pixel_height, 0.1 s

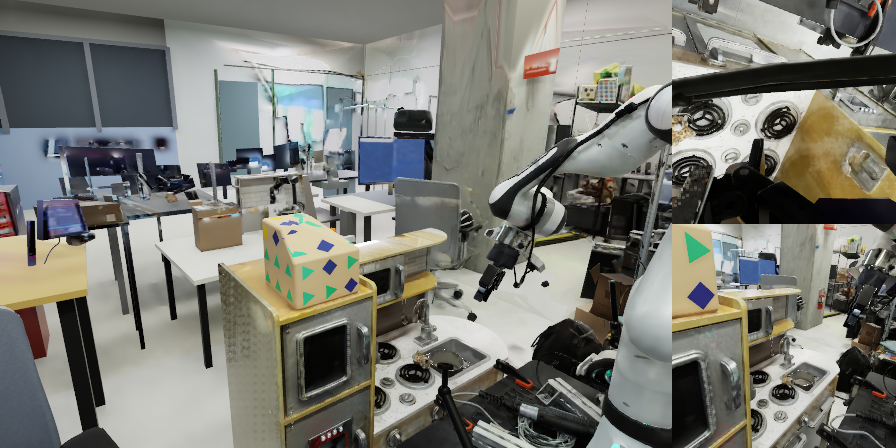R 400 483 979, -44 88 -17, -49 -39 -78, 88. Camera 853, 0 26 97, 100 0 0

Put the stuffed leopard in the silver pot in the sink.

R470304345504498501500
